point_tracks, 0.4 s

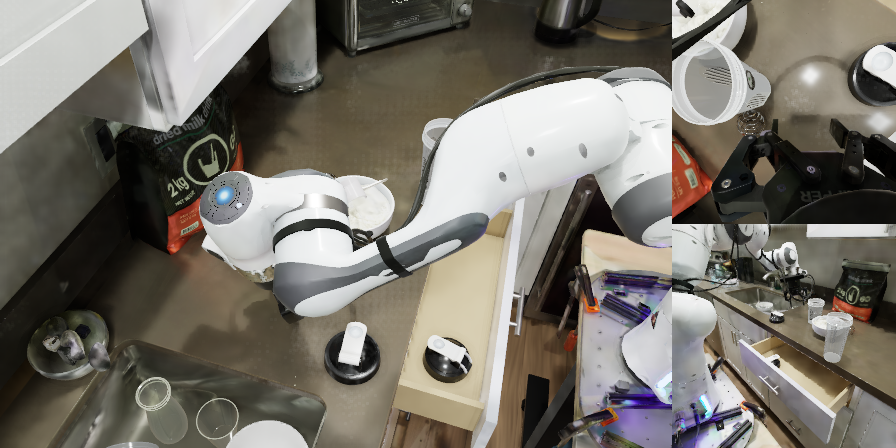R -79 119 936, 15 43 89, 33 82 -46, 73. Camera 836, 0 -69 -72
0: (272.9, 267.3, 0.829)
1: (282.5, 269.3, 0.957)
2: (298.3, 316.7, 0.915)

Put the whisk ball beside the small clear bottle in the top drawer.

0: (247.6, 254.2, 0.859)
1: (258.5, 252.5, 0.987)
2: (279.3, 295.9, 0.952)
